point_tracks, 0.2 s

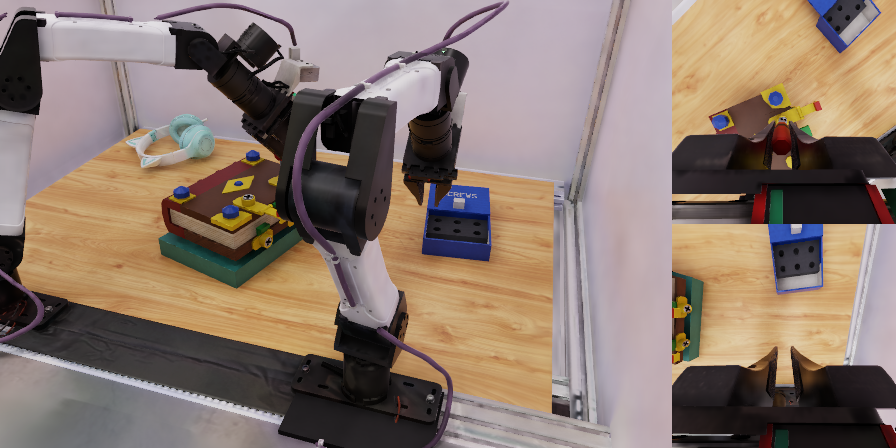R 147 -45 920, 18 41 89, 95 15 -27, 20. L -94 -132 1057, 57 44 69, 54 43 -72, 21. Camera 623, 0 -86 -52
0: (426.2, 155.4, 0.813)
1: (417.1, 193.3, 0.926)
2: (442.6, 196.9, 0.915)
10: (238.0, 112.3, 0.974)
11: (289.2, 154.6, 1.042)
12: (278.5, 146.8, 1.072)

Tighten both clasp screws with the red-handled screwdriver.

0: (426.2, 155.3, 0.813)
1: (416.8, 193.1, 0.926)
2: (442.9, 196.8, 0.915)
10: (238.4, 106.3, 0.950)
11: (284.3, 142.5, 1.039)
12: (276.5, 140.1, 1.051)
